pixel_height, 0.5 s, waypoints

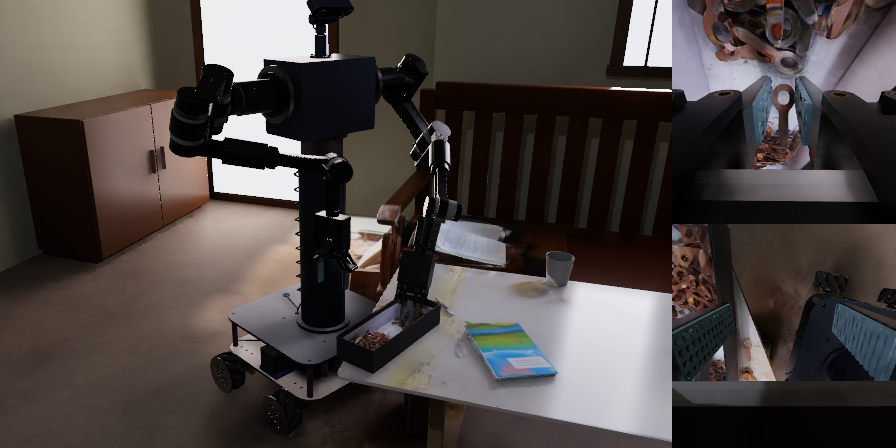R -10 736 1523, 0 100 0, -82 0 57, 77. L 203 862 1533, -20 89 -41, 89 0 -45, 18. Base. Camera 894, 0 34 94, 100 0 0

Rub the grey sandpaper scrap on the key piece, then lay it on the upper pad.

R332284158500500500502 L404320039501500500513 B500500500
